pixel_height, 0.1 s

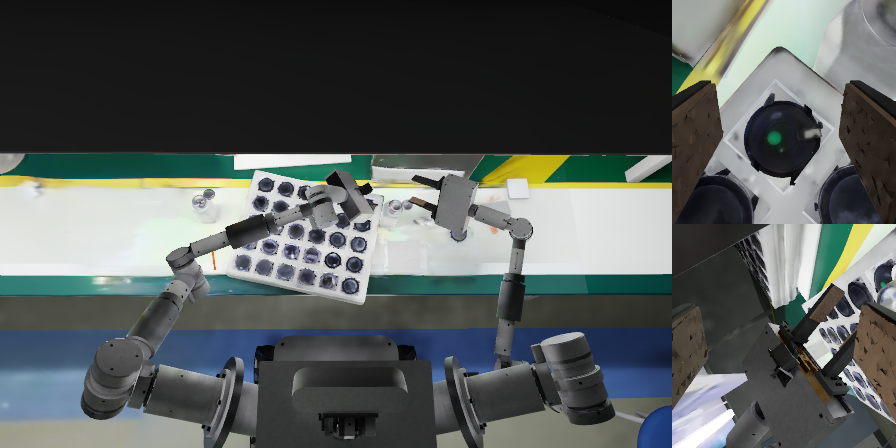R 246 1171 506, -82 30 48, 0 85 -53, 64. L 118 1260 514, 51 82 28, 48 0 -88, 49. Camera 1369, 2 95 32, 100 -2 0

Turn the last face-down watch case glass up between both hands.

R416190199500500500499 L368201094500496500499
